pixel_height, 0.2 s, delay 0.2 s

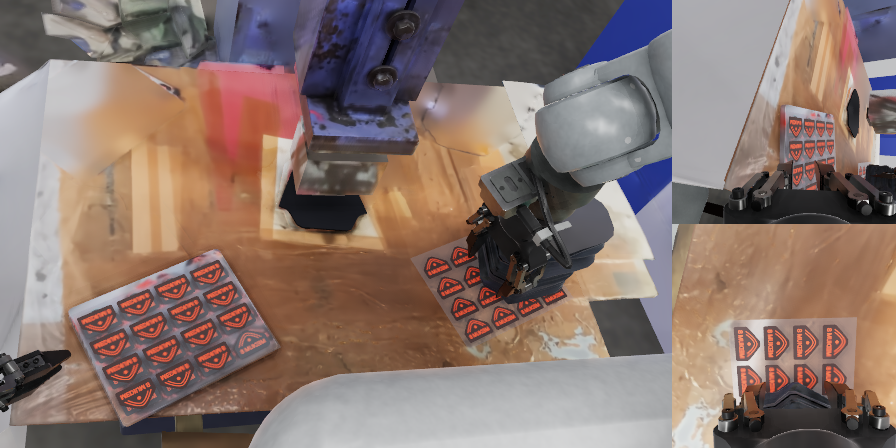R 358 681 429, 13 99 7, -49 0 87, 61. L -108 661 256, 62 46 63, 39 -88 27, 23. Camera 714, 20 81 56, 97 -24 0

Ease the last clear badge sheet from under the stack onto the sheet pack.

R490273030500500499499 L050359069500500500501
